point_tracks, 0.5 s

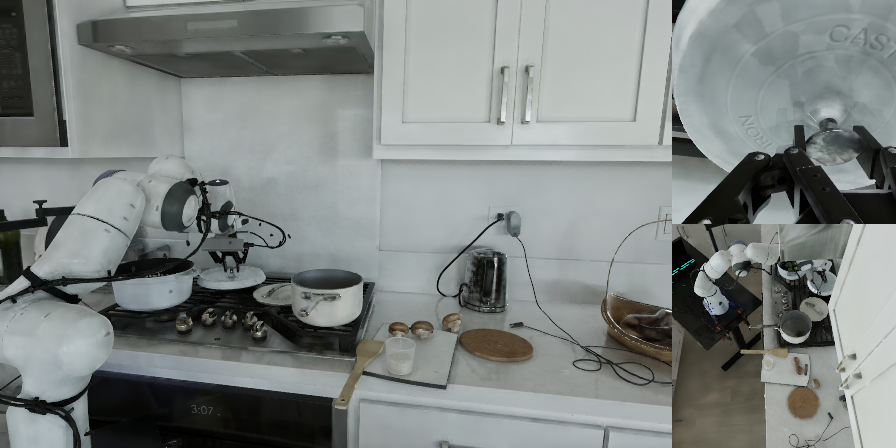R -369 158 1520, 0 85 53, -100 0 0, 38. Camera 498, 1 -99 -16
0: (227.4, 240.8, 1.456)
1: (240.1, 268.7, 1.520)
2: (223.7, 268.7, 1.520)

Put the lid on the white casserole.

0: (226.2, 199.5, 1.437)
1: (233.7, 229.2, 1.503)
2: (228.0, 229.2, 1.503)
